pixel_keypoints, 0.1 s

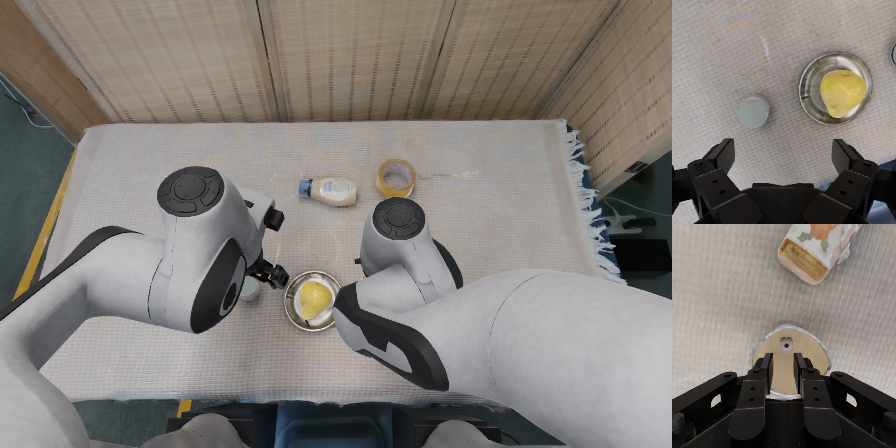R 87 120 795, 1 39 92, 19 90 -39, 20. L -153 93 697, 0 39 92, 92 35 -15, 85. Camera 879, 0 -39 -92

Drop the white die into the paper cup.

R553543374543560392547585394 L403543500446591499393558500
